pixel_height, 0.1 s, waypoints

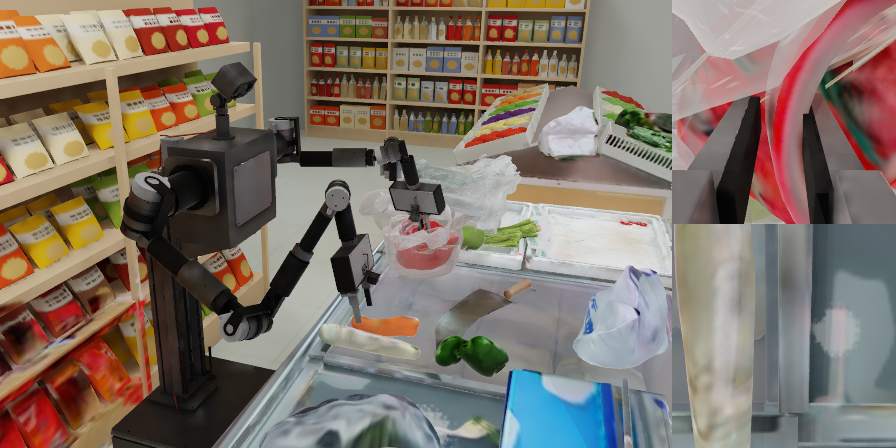R 65 718 1384, 21 98 -7, -33 0 -94, 81. L 276 702 1884, 29 92 27, -82 9 57, 13. Base. Camera 877, 0 34 94, 100 0 0

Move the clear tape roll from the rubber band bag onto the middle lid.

R364309159500499501501 L426223194500500500493 B500500500
